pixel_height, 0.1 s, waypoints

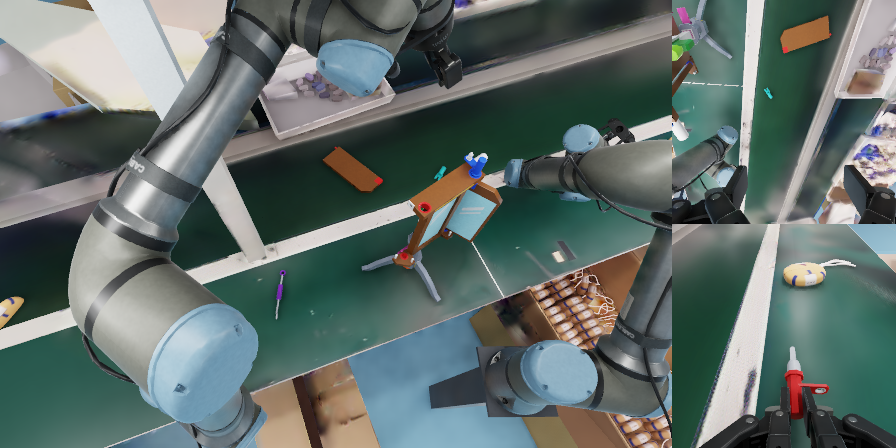R 827 957 722, 72 64 27, 36 0 -93, 14. L 157 452 555, 27 87 42, -51 -24 83, 88. Camera 1008, -2 89 46, 100 2 0

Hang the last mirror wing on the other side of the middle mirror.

R606159051501500499486 L426070521502506510500
